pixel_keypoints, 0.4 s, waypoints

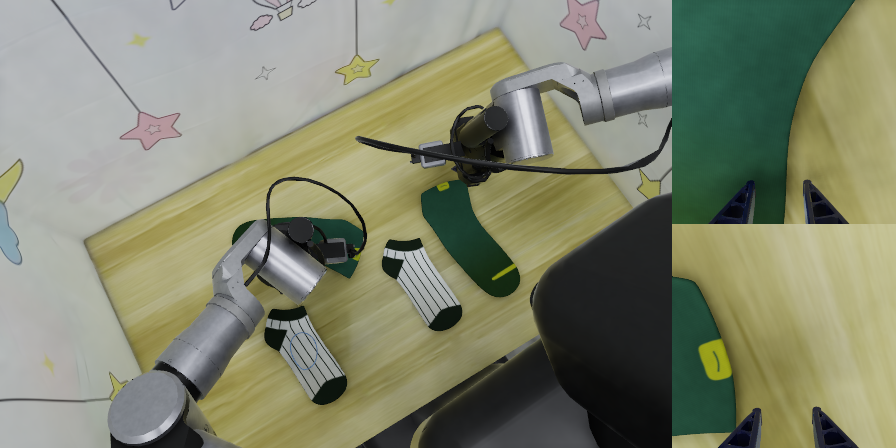R 231 -125 1017, -18 11 98, -17 -98 8, 28. L -96 67 997, -1 6 100, 11 99 -6, 27. Camera 1002, 0 -26 -97

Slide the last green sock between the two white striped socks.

R636348507610390507606351505 L446553503452559504451544502
